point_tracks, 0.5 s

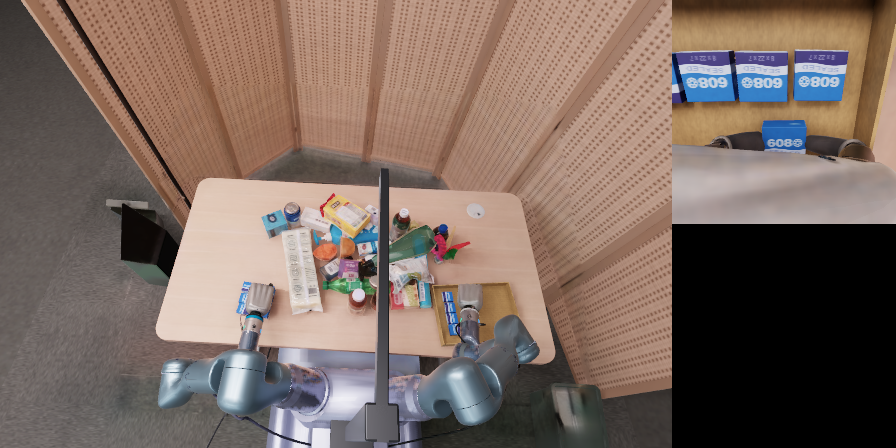R 466 285 1335, 0 51 86, -4 -86 51, 32, tips -26 95 111, -45 125 133, -46 75 91, -54 66 72, -70 68 55. L -249 270 1303, 3 32 95, 17 -94 31, 36, tips -4 92 119, 12 126 139, 18 75 88, 38 80 89, 57 85 83. Camera 1308, 1 -51 -86
0: (475.5, 291.2, 1.231)
1: (466.1, 309.7, 1.321)
2: (463.0, 295.9, 1.348)
3: (-0.026, 0.095, 0.111)
4: (-0.045, 0.125, 0.133)
5: (-0.046, 0.075, 0.091)
6: (-0.054, 0.066, 0.072)
7: (-0.070, 0.068, 0.055)
10: (257.8, 295.9, 1.190)
11: (267.3, 292.5, 1.312)
12: (263.7, 308.4, 1.295)
13: (-0.004, 0.092, 0.119)
14: (0.012, 0.126, 0.139)
15: (0.018, 0.075, 0.088)
16: (0.038, 0.080, 0.089)
17: (0.057, 0.085, 0.083)

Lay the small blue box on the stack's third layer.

0: (478.2, 289.0, 1.211)
1: (467.4, 305.2, 1.307)
2: (465.5, 296.6, 1.322)
6: (-0.054, 0.066, 0.071)
10: (252.5, 283.3, 1.137)
11: (267.4, 279.6, 1.261)
12: (262.7, 302.3, 1.234)
13: (-0.003, 0.088, 0.124)
14: (0.012, 0.132, 0.140)
